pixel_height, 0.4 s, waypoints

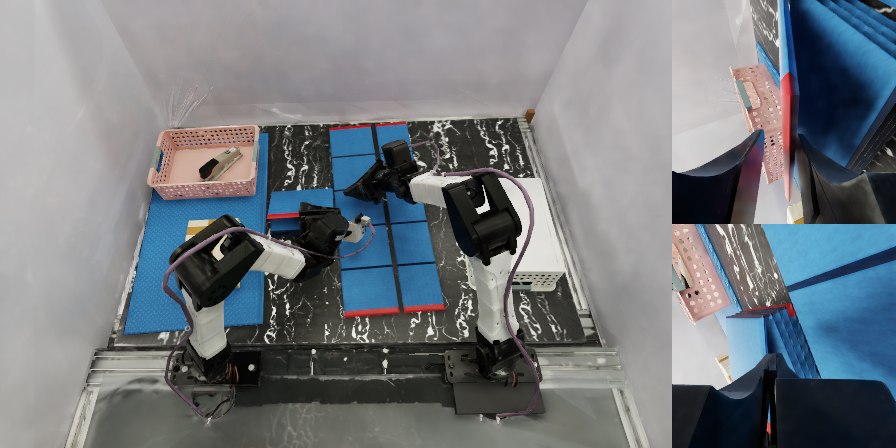R -8 898 649, -64 61 47, 50 79 -35, 0. L -118 877 576, -6 38 92, 2 93 -38, 24. Camera 960, -4 85 52, 100 5 0

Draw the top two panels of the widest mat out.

L306209082499502500495
